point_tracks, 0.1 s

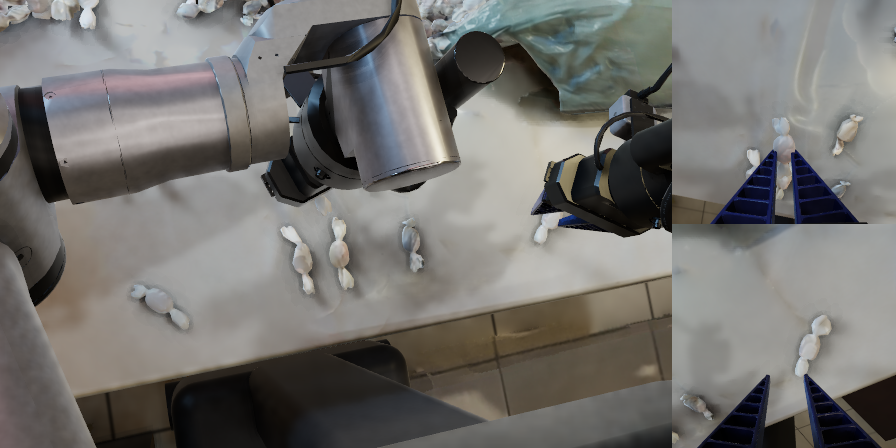R 253 -11 754, -24 10 97, 91 37 19, 36. L -26 -48 689, -24 11 97, 84 -48 26, 16. Camera 718, 24 -10 -97
0: (618.9, 201.7, 0.638)
1: (530.7, 205.9, 0.748)
2: (570.9, 223.6, 0.759)
10: (338.6, 156.8, 0.573)
11: (325.9, 172.3, 0.694)
12: (297.7, 187.4, 0.685)

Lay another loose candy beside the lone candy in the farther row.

0: (628.6, 200.6, 0.639)
1: (539.8, 203.0, 0.750)
2: (578.9, 224.6, 0.760)
10: (346.9, 149.5, 0.575)
11: (327.1, 170.1, 0.694)
12: (310.7, 177.2, 0.689)
